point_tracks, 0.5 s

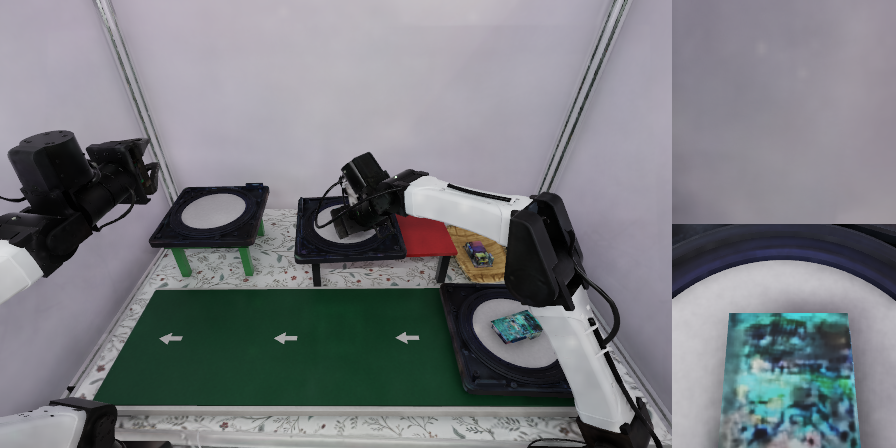R 41 -2 832, -25 20 95, 91 -27 30, 78. L -339 -126 615, 9 -59 80, -2 -81 -59, 41. Camera 667, -2 -80 -60
0: (369.9, 211.1, 0.718)
1: (334.4, 228.6, 0.817)
2: (370.8, 217.6, 0.846)
10: (105.4, 187.9, 0.519)
11: (141.4, 137.8, 0.597)
12: (153.3, 169.4, 0.634)

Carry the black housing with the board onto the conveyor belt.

0: (374.3, 197.1, 0.678)
1: (336.0, 215.5, 0.778)
2: (374.2, 204.6, 0.807)
10: (105.4, 187.9, 0.519)
11: (141.3, 137.8, 0.597)
12: (153.2, 169.2, 0.633)
